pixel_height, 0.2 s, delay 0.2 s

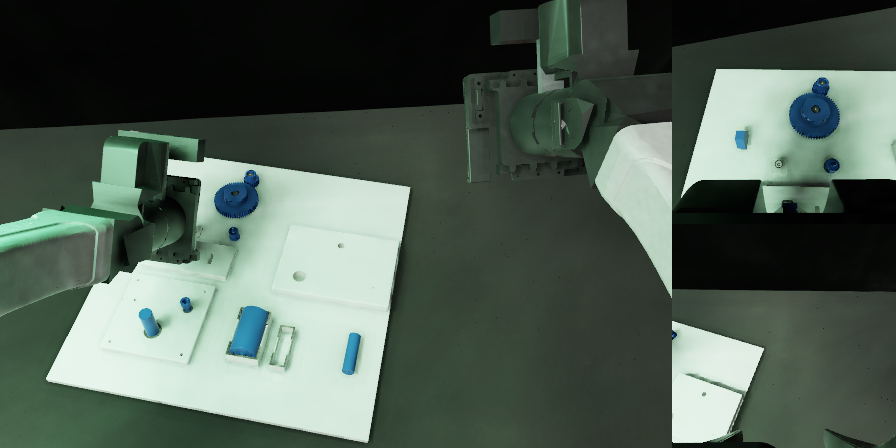R 181 502 478, -10 69 71, 99 2 13, 70. L -193 674 504, 12 69 71, 99 0 -16, 10. Camera 717, 0 78 63, 100 0 0

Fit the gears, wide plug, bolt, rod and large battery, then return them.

R506169215500500500499 L215216093501500500490
